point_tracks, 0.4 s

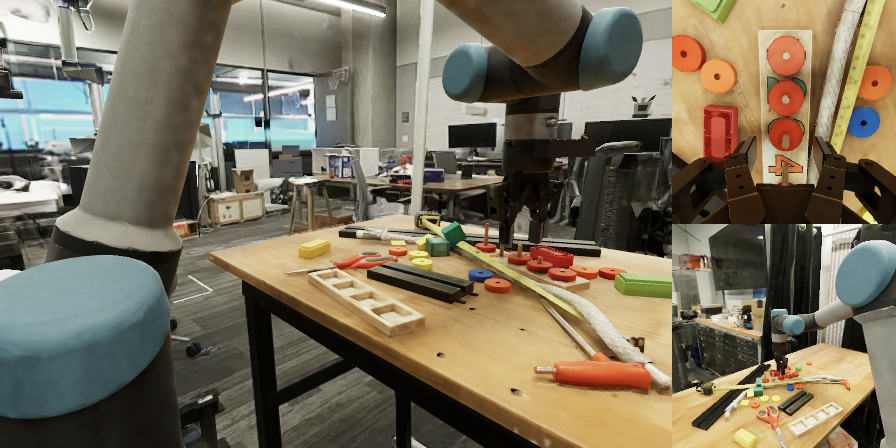R 308 19 637, 2 98 21, -94 9 -32, 51. Camera 218, -2 -98 -21
0: (527.5, 162.7, 0.613)
1: (537.8, 233.7, 0.649)
2: (504.2, 237.8, 0.626)

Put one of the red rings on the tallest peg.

0: (526.5, 175.8, 0.617)
1: (536.7, 245.6, 0.653)
2: (503.3, 250.1, 0.630)
